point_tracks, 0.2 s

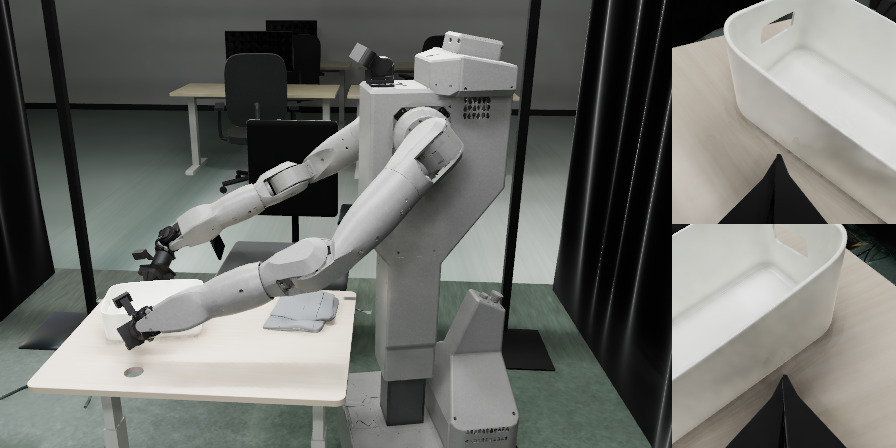R -583 216 1996, -21 80 -57, -88 10 46, 0. L -548 298 1757, -44 28 86, 73 -45 52, 0. Base. Camera 930, 0 -94 -34
0: (161.6, 261.7, 2.064)
1: (150.1, 293.7, 1.992)
2: (145.2, 294.0, 2.001)
10: (142.7, 327.3, 1.655)
11: (138.0, 331.4, 1.763)
12: (131.5, 335.4, 1.752)
base: (0.000, 0.000, 0.000)

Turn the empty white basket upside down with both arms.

0: (161.5, 262.6, 2.061)
1: (149.9, 294.7, 1.988)
2: (145.0, 295.0, 1.997)
10: (143.3, 326.8, 1.662)
11: (138.6, 331.0, 1.770)
12: (132.1, 334.9, 1.760)
